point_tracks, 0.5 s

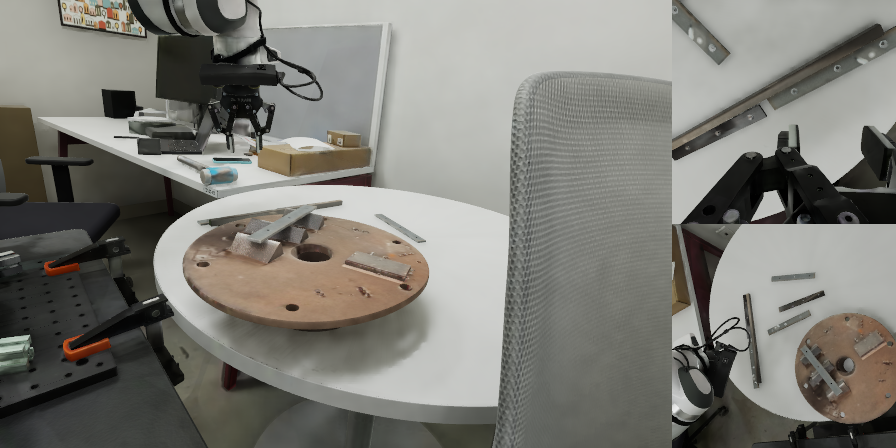R -195 -164 805, -4 88 47, -99 3 -13, 46. Camera 298, 9 -94 -34
0: (240.7, 89.1, 0.749)
1: (260.9, 147.7, 0.810)
2: (229.4, 147.7, 0.801)

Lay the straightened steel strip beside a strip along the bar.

0: (260.7, 83.7, 0.579)
1: (280.9, 162.1, 0.622)
2: (243.2, 158.0, 0.631)
